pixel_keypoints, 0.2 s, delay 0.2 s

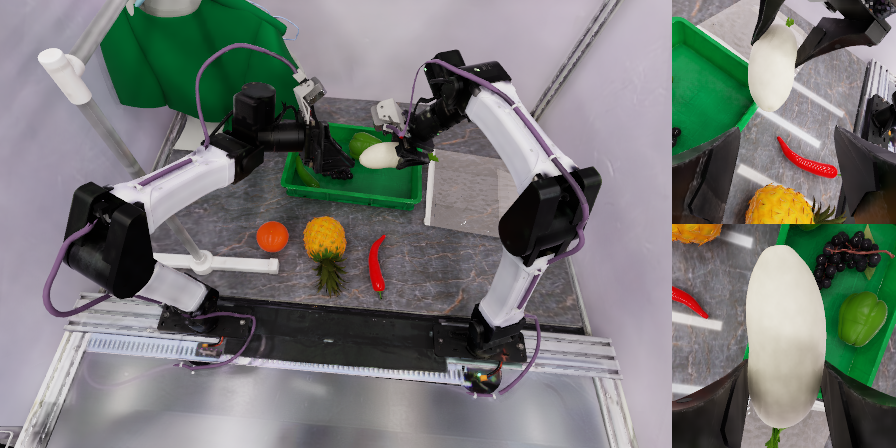R 135 -156 796, -64 32 69, -17 -94 28, 54. L 12 -147 741, 95 -9 31, 31 55 -78, 75. Camera 837, 2 -49 -87

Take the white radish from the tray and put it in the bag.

R608349477561400484558380468 L449397500515409497499380503
